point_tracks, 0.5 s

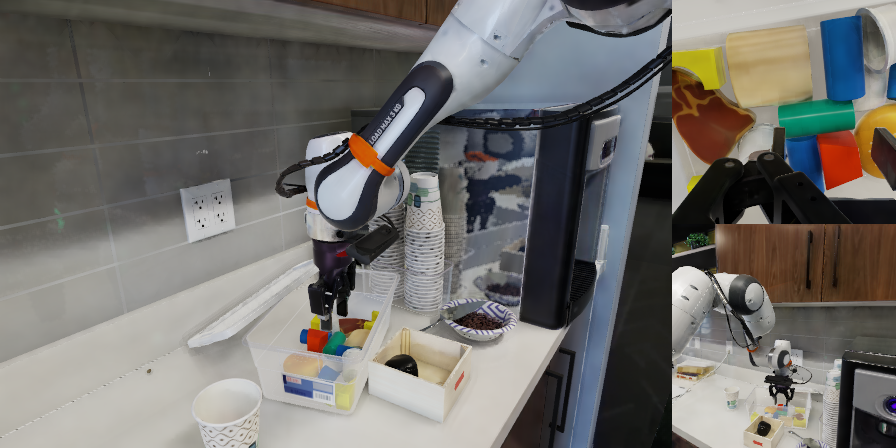R -3 179 817, 4 95 30, -48 28 -83, 58. Camera 488, -3 -96 -29
0: (332.0, 259.3, 0.781)
1: (344.1, 308.9, 0.849)
2: (324.3, 327.8, 0.784)

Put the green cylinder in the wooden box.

0: (330.5, 260.2, 0.785)
1: (342.2, 309.6, 0.853)
2: (322.8, 328.5, 0.787)
